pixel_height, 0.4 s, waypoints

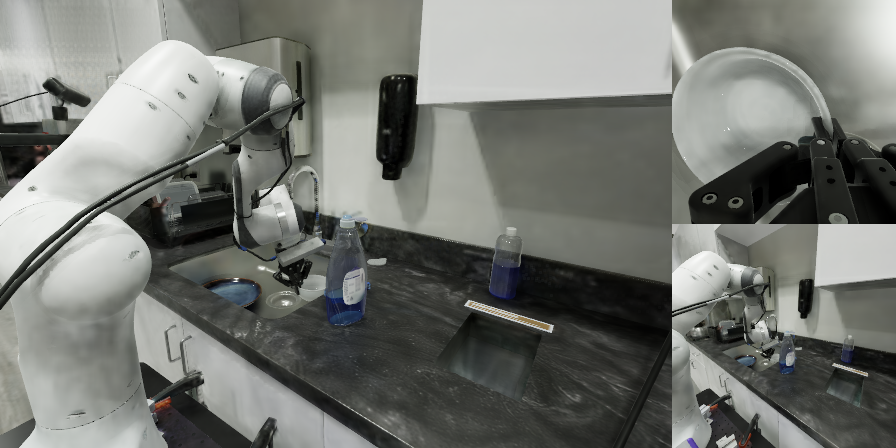R -118 490 962, 18 98 10, -83 20 -51, 7. Camera 558, 0 27 96, 100 -1 0

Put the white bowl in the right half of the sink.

R299294052501497500493
